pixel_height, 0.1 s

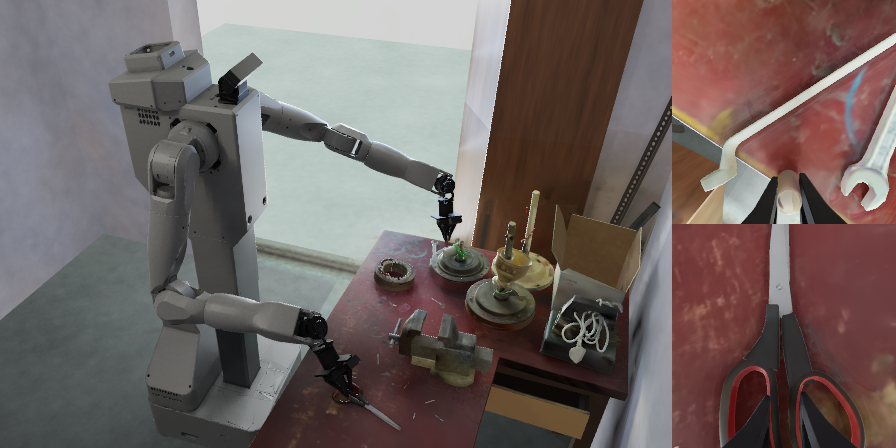R 34 1350 1125, 48 76 -43, -66 -1 -75, 18. L 431 1343 1867, 8 93 -37, -97 -1 -23, 13. Base. Camera 1365, 0 56 83, 100 0 0

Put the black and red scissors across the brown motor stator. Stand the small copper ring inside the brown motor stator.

R348391016500500500488 L447238022500500500492 B500500500
